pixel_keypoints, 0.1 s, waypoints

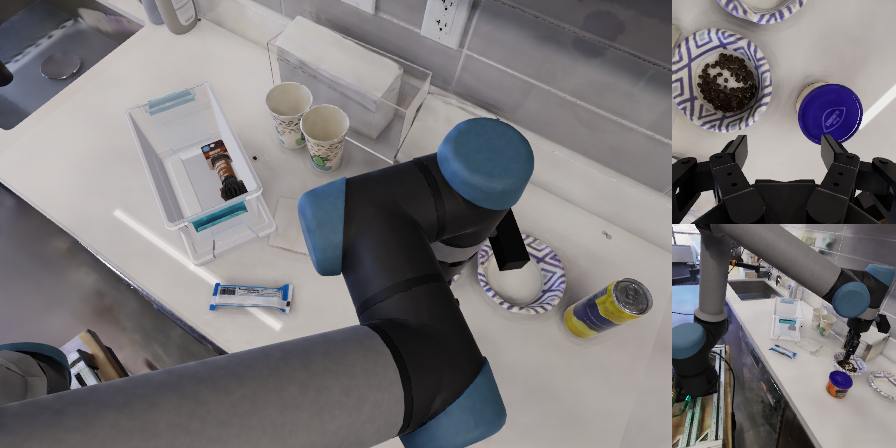R 120 78 605, -1 46 89, 14 88 -45, 66. Camera 725, 0 -45 -89

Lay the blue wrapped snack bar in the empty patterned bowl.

R503525526499540520506618525
